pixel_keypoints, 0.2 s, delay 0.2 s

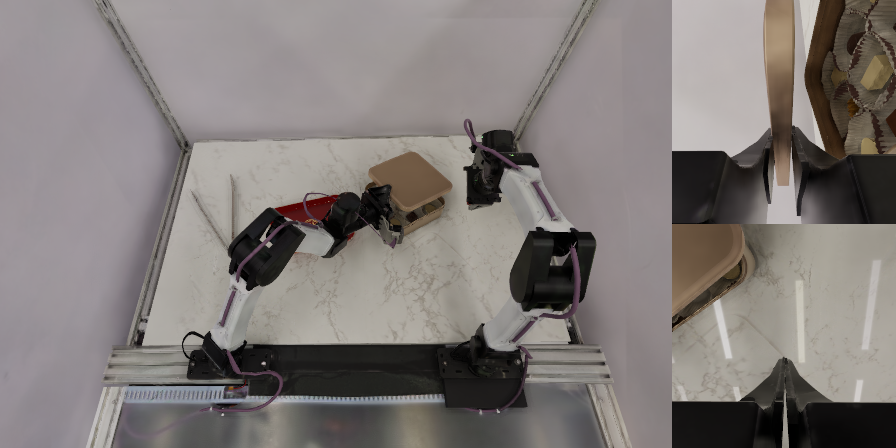R 359 -54 976, 4 10 99, 100 2 -5, 0. L 146 -91 1033, 83 -40 38, -6 63 78, 13. Camera 974, -3 -51 -86

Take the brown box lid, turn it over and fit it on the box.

R651458500631470500639470500 L516481520550463516552455526
